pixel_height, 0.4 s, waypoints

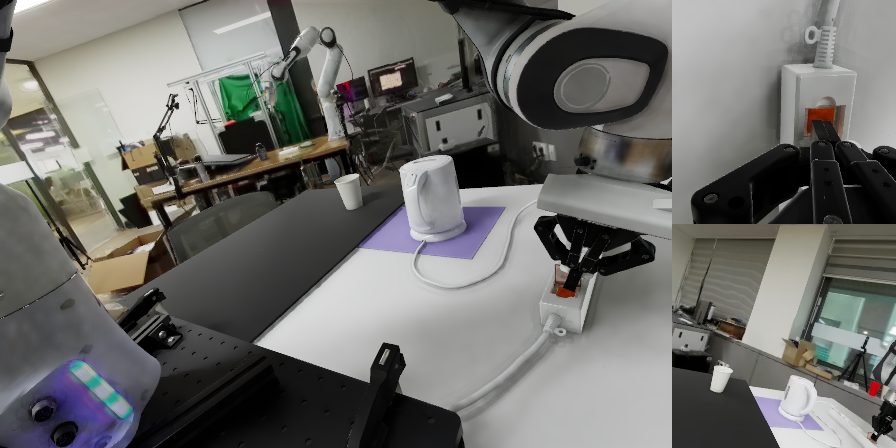R 252 325 399, -19 96 19, -72 -27 64, 3. Camera 381, -10 35 93, 96 28 0

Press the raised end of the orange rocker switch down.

R567235130499500501560
